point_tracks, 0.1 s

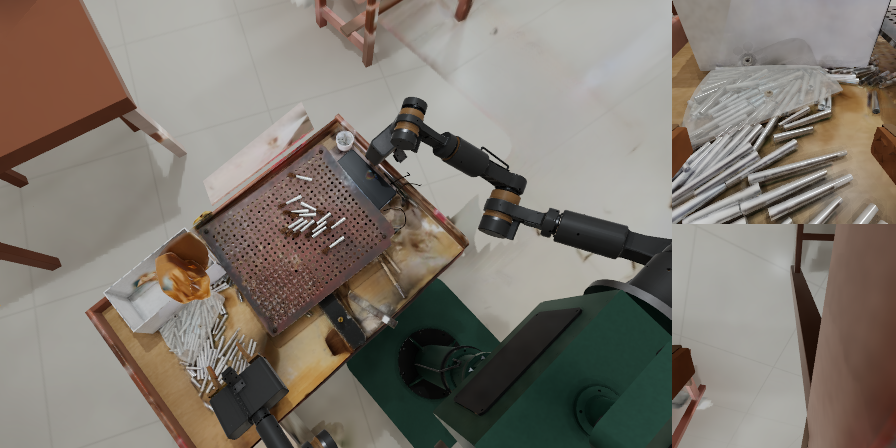R 131 -199 1090, -11 15 98, -73 66 -18, 72. L -248 304 892, -62 -58 53, 76 -63 20, 72. Camera 1016, 0 -26 -96
0: (394.8, 135.4, 0.972)
1: (395.4, 141.1, 1.098)
2: (371.7, 162.1, 1.081)
10: (252.8, 402.9, 0.828)
11: (242.2, 345.1, 0.901)
12: (209.0, 373.5, 0.883)

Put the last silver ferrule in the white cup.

0: (394.3, 136.5, 0.972)
1: (394.9, 142.3, 1.098)
2: (371.4, 163.1, 1.082)
10: (252.6, 402.5, 0.827)
11: (242.0, 344.7, 0.900)
12: (208.8, 373.1, 0.882)
